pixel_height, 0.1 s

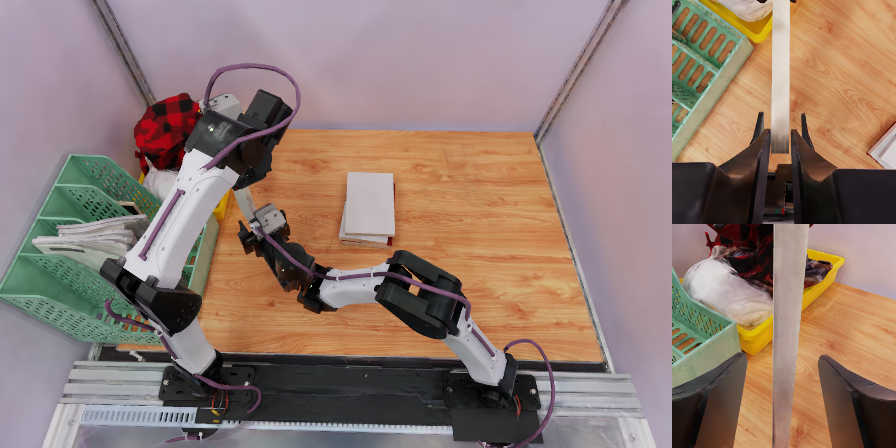R -194 771 499, -54 -12 83, 84 -2 54, 55. L -193 623 506, -40 69 60, 84 2 54, 12. Camera 939, -1 85 53, 100 1 0

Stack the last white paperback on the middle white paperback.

R254217172500501501501 L240175316500500500488
